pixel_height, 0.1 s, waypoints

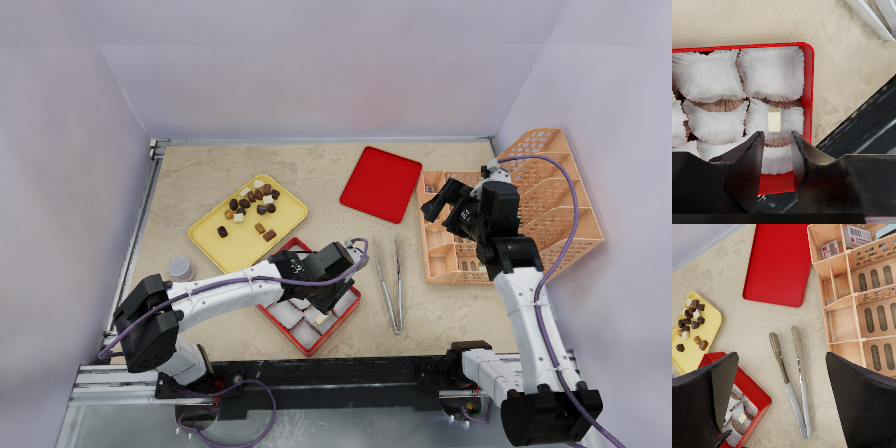R 258 727 461, -14 56 82, 89 42 -14, 87. L -2 878 305, 35 90 24, 70 -8 -71, 28. Camera 979, 2 86 51, 100 -2 0

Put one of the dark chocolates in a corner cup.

R443213251501500500500 L301280137496475506510
